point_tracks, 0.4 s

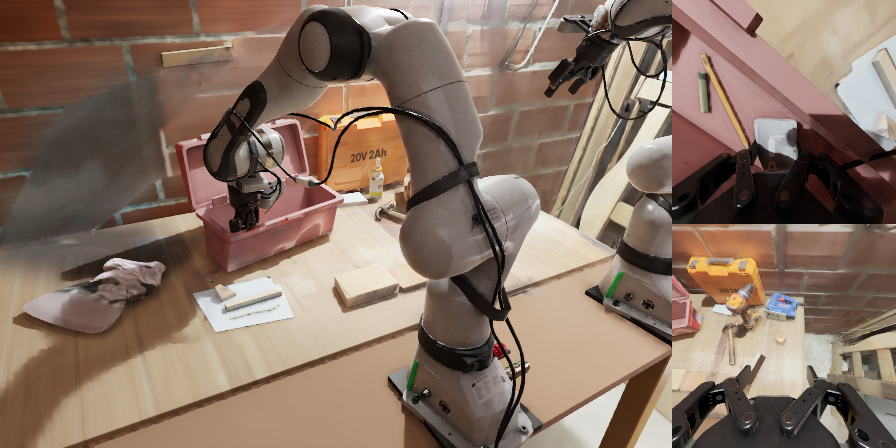R 580 -336 1149, -24 57 79, 89 -21 41, 90. L -239 53 1180, -3 91 42, -21 40 -89, 60. Camera 633, 0 -88 -48
0: (590.5, 54.7, 1.054)
1: (544.1, 96.7, 1.127)
2: (572.7, 93.0, 1.172)
10: (244.0, 202.0, 1.130)
11: (240.6, 250.6, 1.144)
12: (252.4, 237.3, 1.216)

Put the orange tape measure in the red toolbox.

0: (611.5, 53.8, 1.041)
1: (563.3, 96.3, 1.113)
2: (591.4, 92.6, 1.159)
10: (243.9, 197.9, 1.125)
11: (239.6, 247.7, 1.134)
12: (253.0, 233.0, 1.215)
